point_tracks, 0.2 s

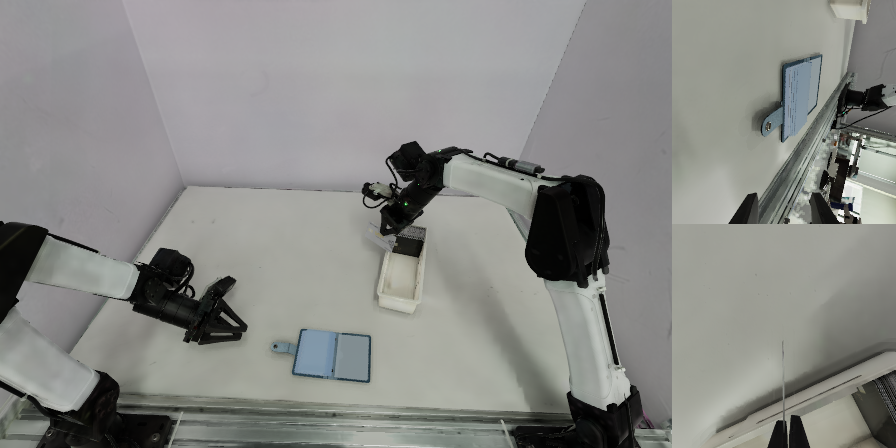R 121 17 816, -39 55 74, 66 -39 64, 0. L -199 217 666, 87 42 25, 49 -64 -59, 30. Camera 664, 2 -76 -65
0: (411.6, 201.6, 0.728)
1: (382.4, 232.4, 0.810)
2: (387.0, 229.1, 0.823)
10: (178.8, 310.0, 0.636)
11: (241.5, 325.5, 0.651)
12: (233.8, 336.6, 0.681)

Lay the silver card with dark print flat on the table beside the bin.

0: (399.0, 209.2, 0.733)
1: (366.2, 236.8, 0.811)
2: (371.6, 235.0, 0.824)
10: (178.8, 309.9, 0.636)
11: (241.5, 325.4, 0.651)
12: (233.8, 336.6, 0.681)
